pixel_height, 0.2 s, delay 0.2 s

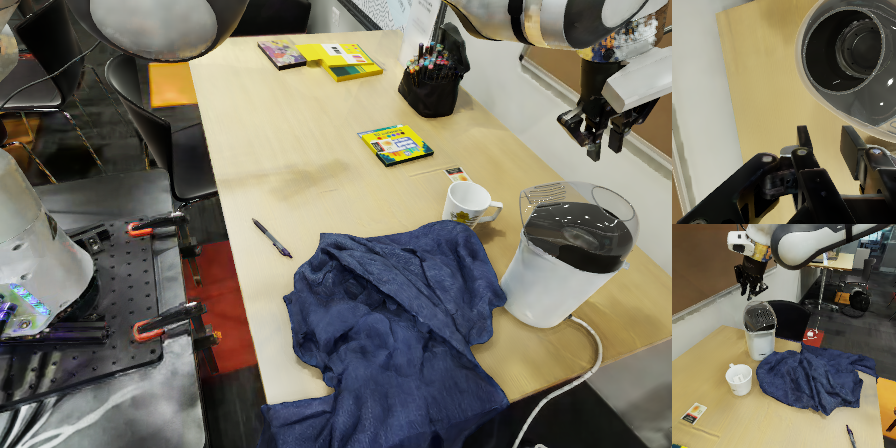R 440 320 493, 46 89 0, -88 45 -17, 28. Camera 649, 6 73 68, 100 -9 0

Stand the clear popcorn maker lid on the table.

R627170314510522494494
